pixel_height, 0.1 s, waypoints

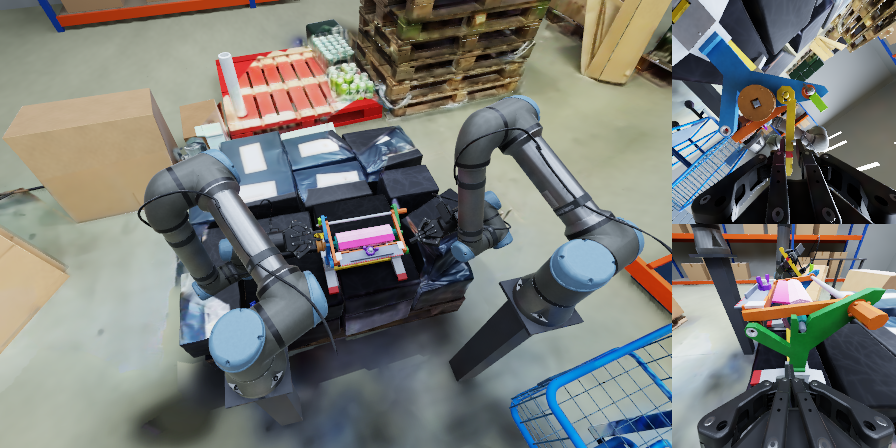R 283 1031 708, -84 50 -19, -22 0 98, 0. L -65 906 646, 98 0 20, -15 -65 75, 19. Camera 1146, -1 79 61, 100 1 0

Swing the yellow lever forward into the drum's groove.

R413241115499500499500 L319240234521500504501
